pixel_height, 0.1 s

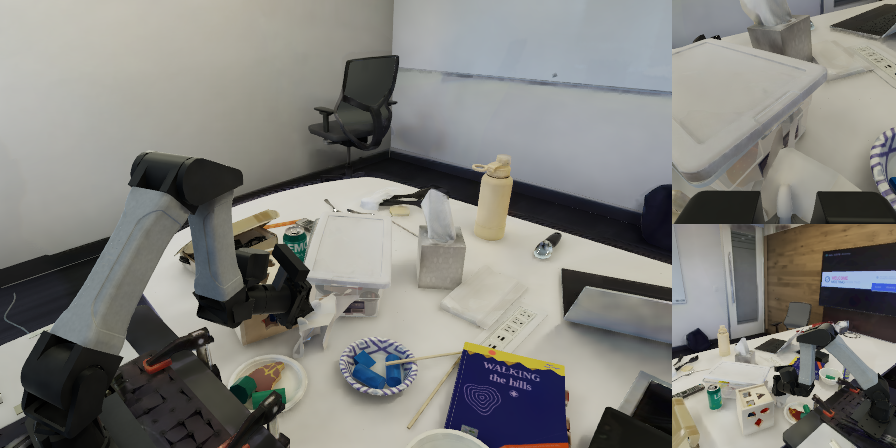R -70 582 744, 72 39 58, 56 17 -81, 7. Camera 656, -1 45 90, 100 2 0

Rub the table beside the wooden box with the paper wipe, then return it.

R306326047495499504493
